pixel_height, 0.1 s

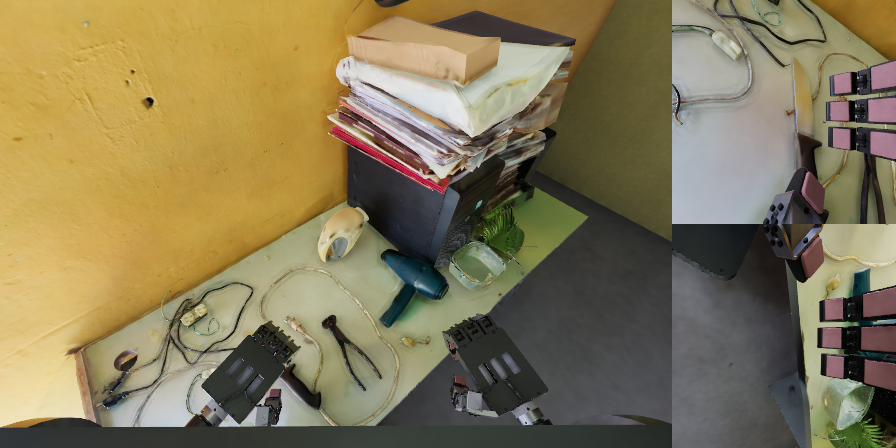R 287 791 254, -78 55 29, 43 14 89, 48, tips -26 91 161, -30 138 166, -36 162 144, -32 181 117. L -147 825 238, 83 56 1, 13 -17 -98, 59, tips -24 -98 158, -22 -157 170, -28 -179 146, -27 -199 119. Base. Camera 901, 0 75 67, 100 0 0

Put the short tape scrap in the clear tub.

R459366110500500500499t499500500i500501500m500500500r500501500 L277378076500500500499t500500500i500500500m500500500r501499500 B494508505
